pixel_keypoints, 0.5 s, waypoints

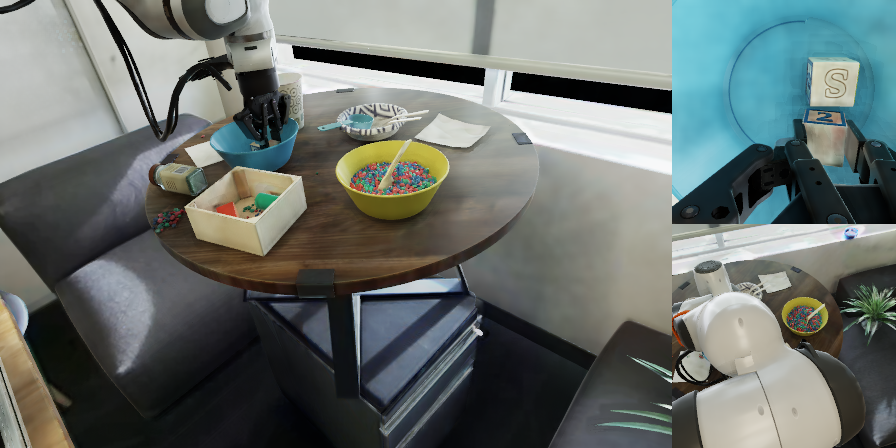R -132 -158 812, 8 80 59, 57 -53 63, 31. Camera 379, -10 -80 -60

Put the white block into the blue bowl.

R426297503435388516441382491
